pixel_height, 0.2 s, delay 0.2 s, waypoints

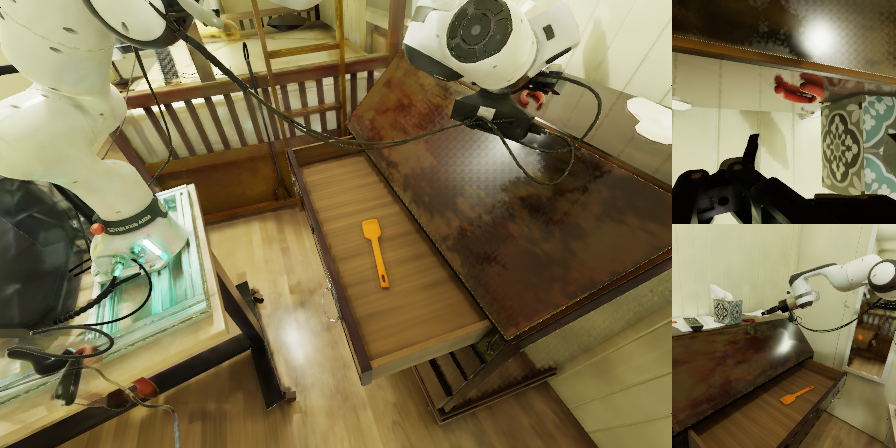R 383 232 604, 65 44 62, -70 1 72, 88. Camera 667, -5 72 69, 100 8 0

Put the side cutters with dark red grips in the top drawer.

R525085434500499501501
